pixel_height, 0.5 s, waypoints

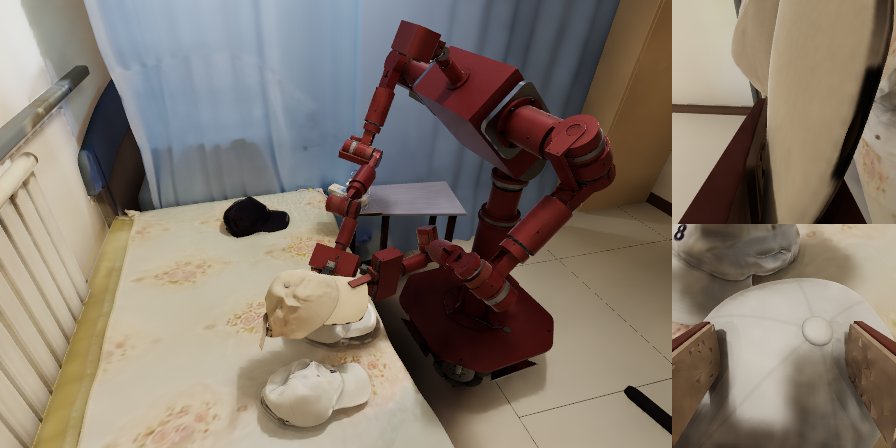R -40 851 874, -36 61 -71, -90 -2 43, 56. L 47 737 788, -84 -9 -53, -8 100 -4, 6. Camera 988, 0 56 83, 100 0 0

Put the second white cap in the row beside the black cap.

R321298130502499497498 L354286251500500500494
